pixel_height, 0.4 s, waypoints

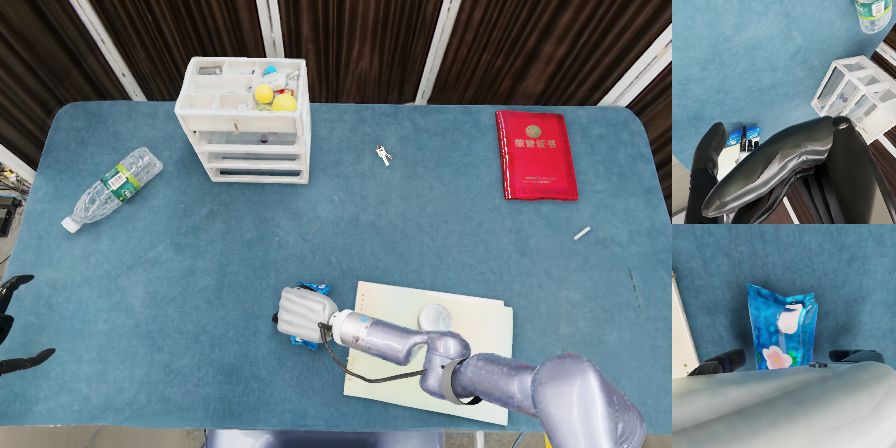R -51 840 135, 2 99 12, -99 1 15, 76, tips -4 82 129, -13 143 142, -18 79 85, -37 77 79, -49 76 65. L -437 647 98, 53 69 50, -18 -49 86, 102, tips 18 68 139, 24 157 142, 28 79 84, 40 79 69, 58 77 63. Camera 862, 0 93 36, 100 0 0

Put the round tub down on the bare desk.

R316307084499506501509i500500500
